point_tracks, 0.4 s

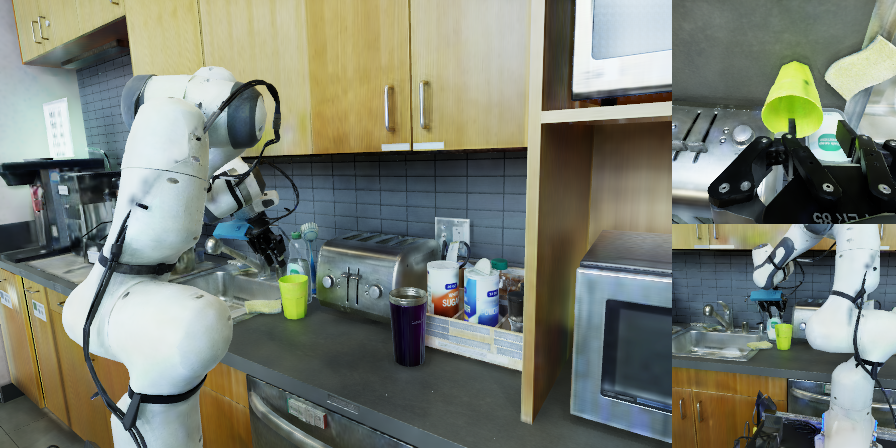R -173 111 1259, 35 84 41, -75 -1 67, 46. Camera 488, -5 -98 -17
0: (258.1, 227.8, 1.210)
1: (283.6, 263.6, 1.237)
2: (268.5, 262.0, 1.281)

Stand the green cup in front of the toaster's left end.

0: (260.9, 228.9, 1.238)
1: (287.1, 262.9, 1.265)
2: (272.8, 261.6, 1.310)
